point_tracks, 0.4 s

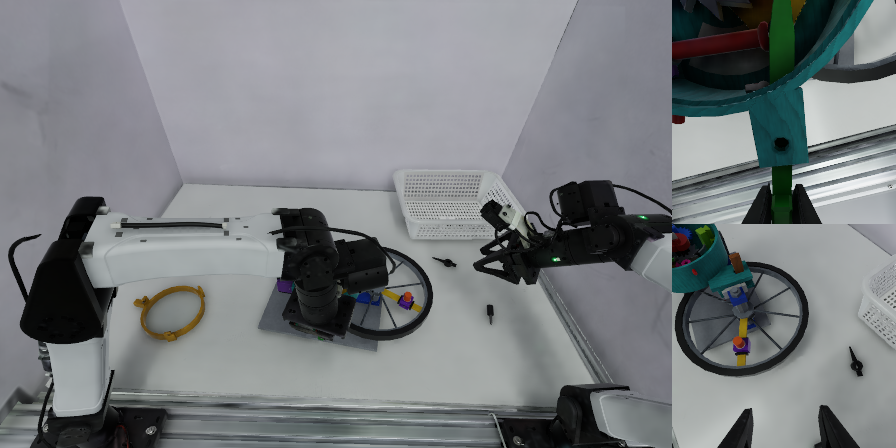R 289 67 625, -62 20 76, 58 -53 62, 44. L -23 185 564, 2 64 77, 95 23 -21, 10. Camera 666, 2 -75 -66
0: (554.7, 249.7, 0.534)
1: (479.6, 268.5, 0.605)
2: (489.3, 249.0, 0.645)
10: (318.6, 298.0, 0.472)
11: (330.8, 332.2, 0.561)
12: (314.9, 327.2, 0.567)

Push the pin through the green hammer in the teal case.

0: (554.8, 249.6, 0.534)
1: (479.7, 268.4, 0.606)
2: (489.3, 249.1, 0.644)
10: (311.3, 319.2, 0.449)
11: (323.0, 349.0, 0.541)
12: (311.9, 345.4, 0.545)
